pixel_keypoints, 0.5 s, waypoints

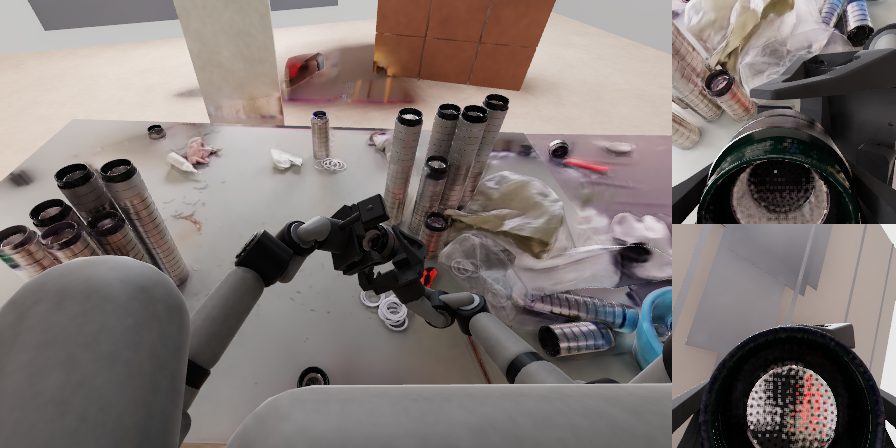R 73 32 618, -57 -79 -23, -78 42 47, 87. L 79 39 632, 79 18 58, 17 85 -50, 67. Base. Camera 771, 0 -69 -72

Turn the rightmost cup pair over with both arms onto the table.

R582610505569526500523563516 L486493462539542486529495477 B500500501
